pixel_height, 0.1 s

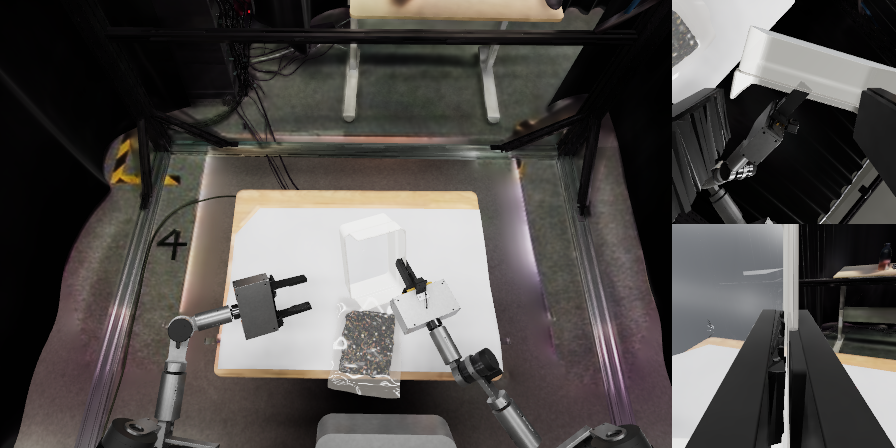R 148 1086 444, -39 4 92, 92 11 38, 2. L -102 1105 376, 93 15 32, -11 -73 67, 67. Camera 1292, -2 89 46, 100 2 0

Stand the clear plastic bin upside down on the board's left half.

R388264211517491502498 L303289192470491483501
